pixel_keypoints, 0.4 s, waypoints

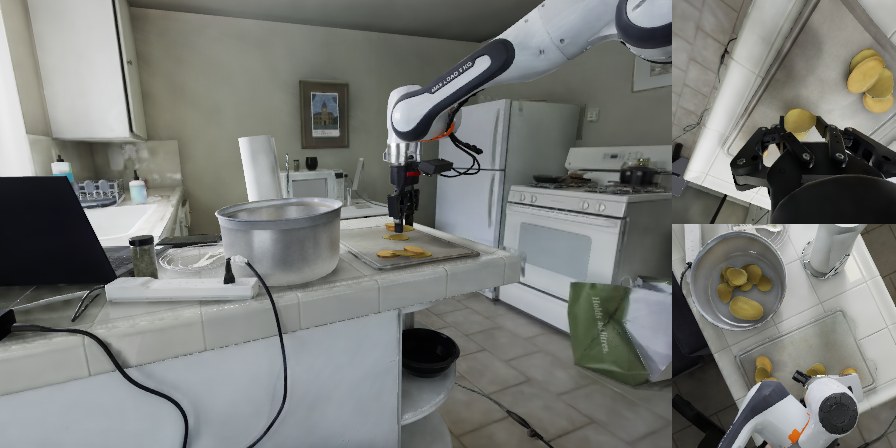R 180 9 910, 4 98 21, -59 19 -78, 59. Camera 243, -3 -98 -21

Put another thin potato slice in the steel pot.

R539383400541457407527461409
